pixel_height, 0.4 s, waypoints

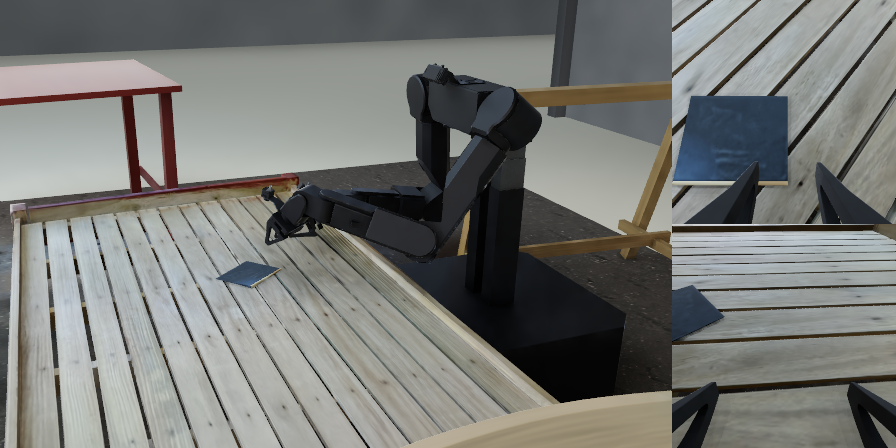R -142 743 2003, -88 40 -27, -30 -1 95, 99. L -168 706 1819, -55 77 31, 49 0 87, 43. Camera 794, 0 34 94, 100 0 0

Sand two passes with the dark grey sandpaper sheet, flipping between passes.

R288228050 L277239091500500501502
